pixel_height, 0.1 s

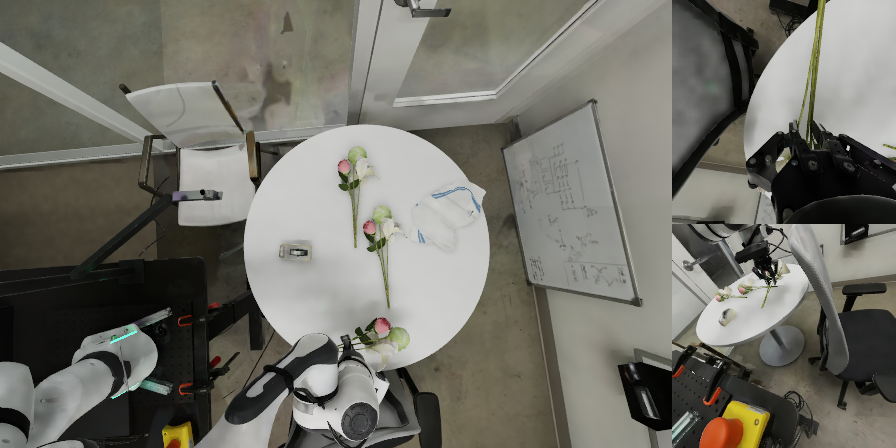R 42 849 -327, 0 100 2, -28 -2 96, 31. Camera 961, 0 100 7, 100 0 0

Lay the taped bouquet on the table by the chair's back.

R360353101499516500469
